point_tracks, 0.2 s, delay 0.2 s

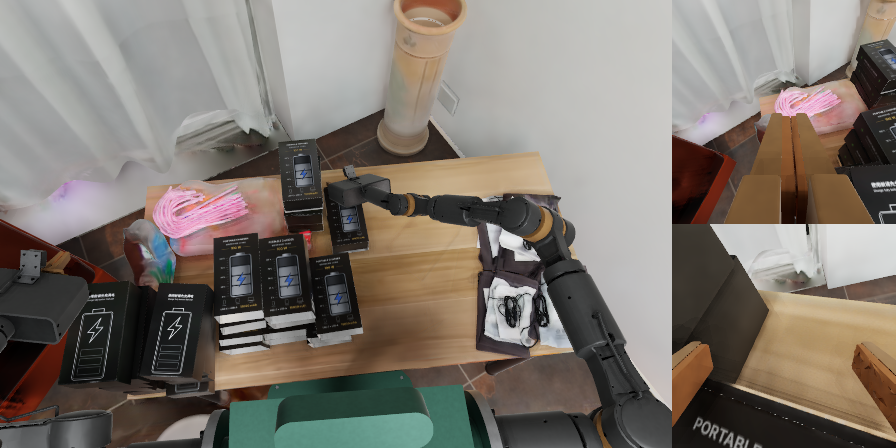R 11 -120 1280, -48 -27 84, 87 -27 41, 61. L -431 56 706, 1 -52 86, 99 12 6, 0. Camera 1162, -1 -44 -90
0: (362.1, 190.7, 1.179)
1: (327.6, 185.2, 1.263)
2: (352.2, 178.8, 1.296)
10: (13.5, 311.7, 0.603)
11: (67.9, 260.3, 0.707)
12: (54.9, 258.8, 0.706)

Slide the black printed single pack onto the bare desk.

0: (362.9, 192.9, 1.177)
1: (327.9, 187.8, 1.261)
2: (352.3, 180.9, 1.294)
10: (16.5, 309.4, 0.605)
11: (70.4, 258.8, 0.708)
12: (57.3, 257.3, 0.707)
